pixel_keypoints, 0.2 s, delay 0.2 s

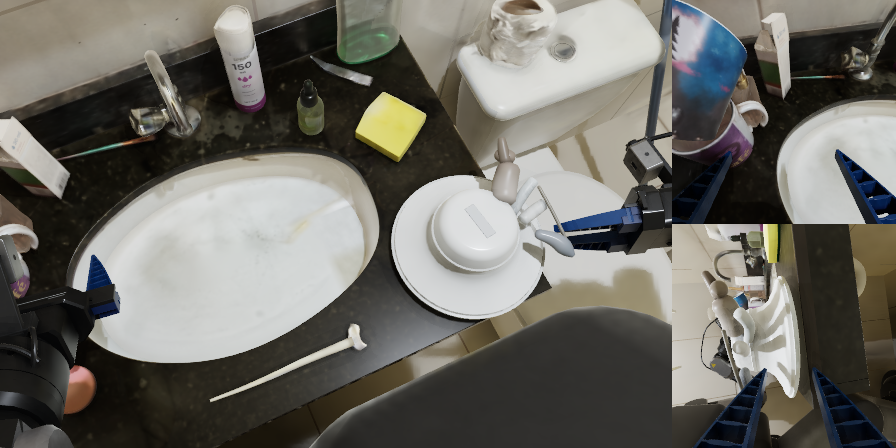R 283 15 756, -97 13 18, 22 36 91, 45. L -320 60 669, -26 -50 82, 95 -27 14, 101. Camera 739, 0 -37 -93

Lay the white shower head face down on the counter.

R828501504730506501723533501
